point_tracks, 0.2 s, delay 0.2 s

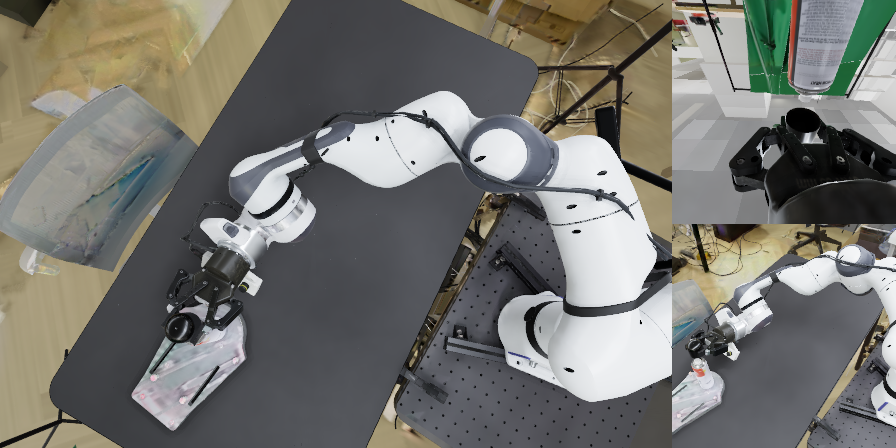R -271 189 715, -45 74 -49, 88 47 -10, 53. Camera 973, 0 -21 -98
0: (221.2, 276.5, 0.775)
1: (163.3, 321.6, 0.719)
2: (198.4, 342.2, 0.712)

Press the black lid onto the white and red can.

0: (219.0, 282.6, 0.781)
1: (171.4, 333.7, 0.721)
2: (187.5, 342.7, 0.718)
